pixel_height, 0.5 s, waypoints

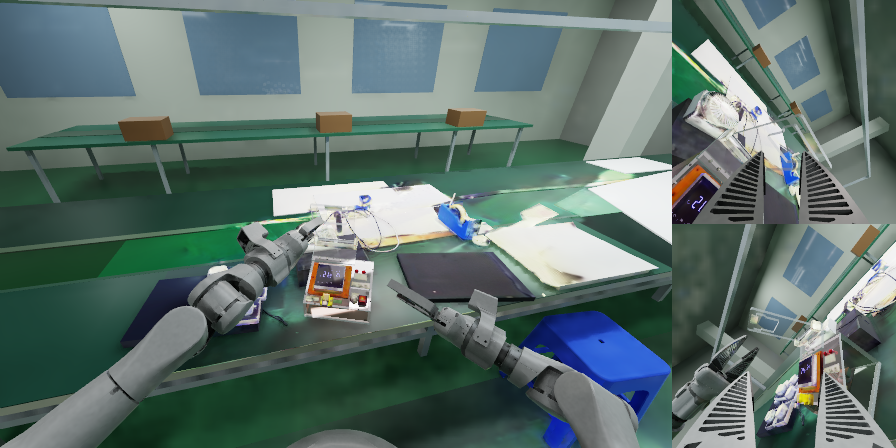R 160 486 508, -72 -3 69, 40 80 45, 89. L -56 378 631, 41 12 91, 50 -86 -11, 47. Base. Camera 685, 0 50 87, 100 -1 0

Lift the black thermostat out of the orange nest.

R401291202500495521501 L320243268498495542519 B500500500
